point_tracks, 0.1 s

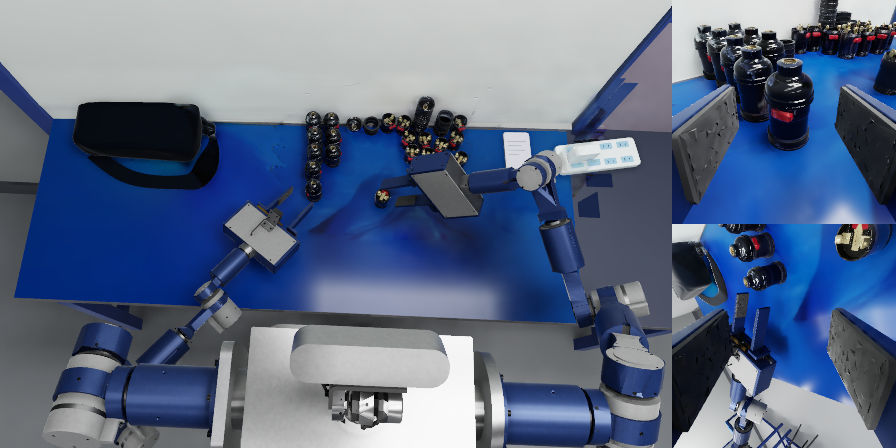R 125 -66 1207, -73 6 68, 58 57 58, 53. L -87 -55 1312, 61 -64 46, 77 60 -19, 55. Camera 1297, 1 -30 -95
0: (442.3, 187.3, 1.125)
1: (385.1, 182.6, 1.185)
2: (402.9, 203.2, 1.228)
10: (264.3, 233.8, 1.256)
11: (311.1, 210.0, 1.305)
12: (286.7, 190.9, 1.319)

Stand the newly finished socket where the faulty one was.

0: (442.3, 187.4, 1.125)
1: (385.1, 182.6, 1.185)
2: (403.0, 203.4, 1.228)
10: (261.8, 234.7, 1.245)
11: (309.0, 210.8, 1.294)
12: (284.6, 191.6, 1.308)
